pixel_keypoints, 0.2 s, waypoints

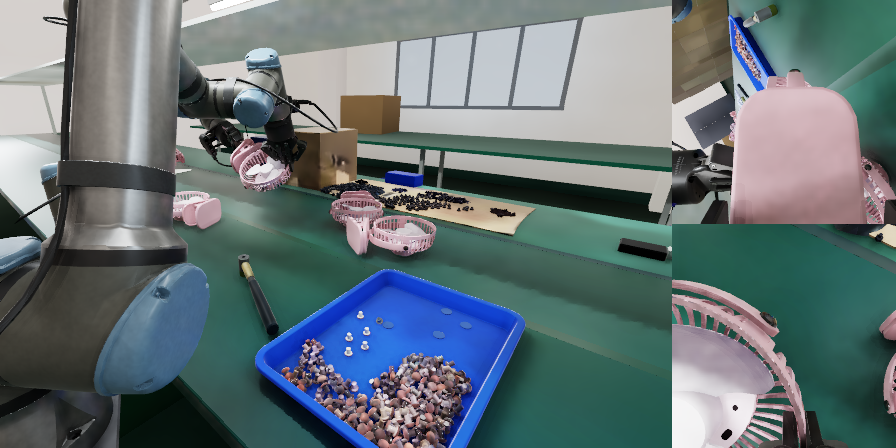R -136 -168 983, 10 63 77, 99 2 -15, 7. L -295 -235 1097, 60 55 -58, 18 62 77, 87. Camera 365, 0 -94 -34

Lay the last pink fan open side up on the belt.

R450364504455418499460417499 L390364523411404526397363522
